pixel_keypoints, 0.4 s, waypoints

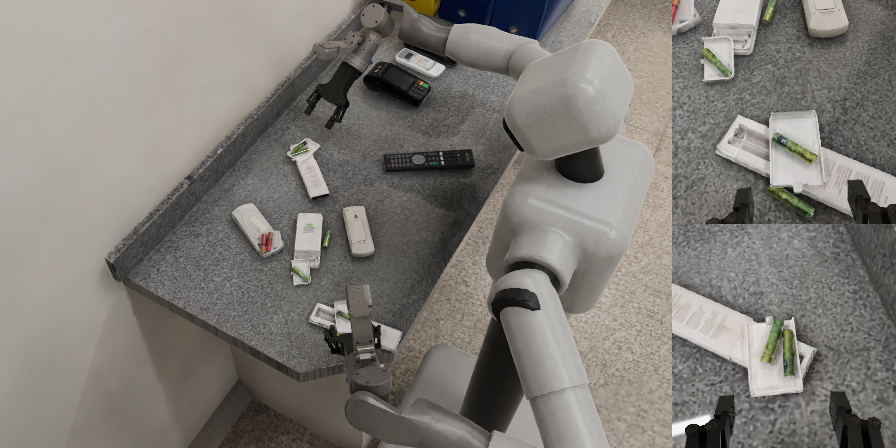R -39 -250 1611, -54 83 15, -72 -54 44, 61. L 28 191 1253, -10 -27 96, 99 -9 8, 61. Camera 1169, 0 -63 -77

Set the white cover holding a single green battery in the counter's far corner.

R505278499495359498467334498 L524701500536653500495659500
